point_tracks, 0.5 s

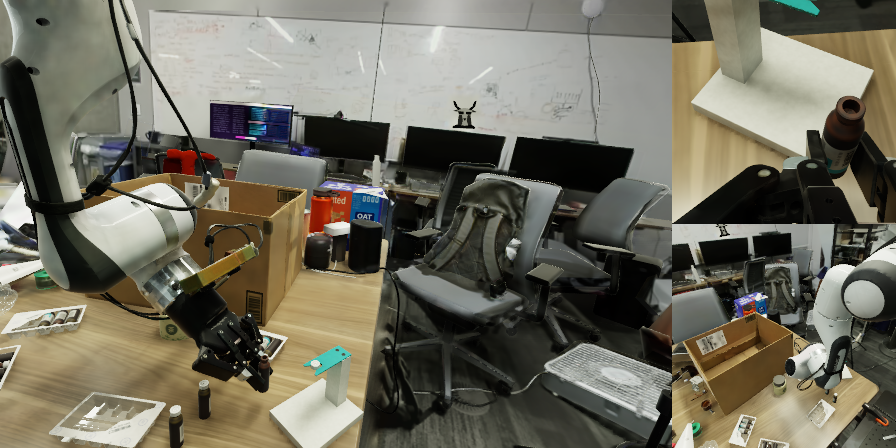R -119 237 521, 70 72 -3, -29 24 -93, 17. Camera 449, 9 -96 -27
0: (207.4, 319.5, 0.525)
1: (265.7, 367.5, 0.539)
2: (253.7, 383.3, 0.504)

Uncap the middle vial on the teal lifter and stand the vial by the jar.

0: (171.1, 303.0, 0.545)
1: (226.8, 350.8, 0.554)
2: (220.0, 358.2, 0.535)
